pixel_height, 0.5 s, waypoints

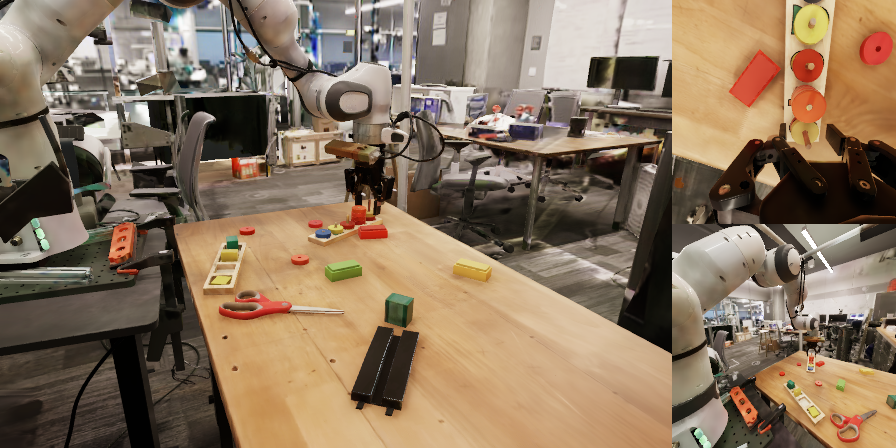R 79 349 1092, -2 100 -1, -74 -1 67, 51. Camera 389, 0 34 94, 100 0 0

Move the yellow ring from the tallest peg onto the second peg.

R367206048501500498473
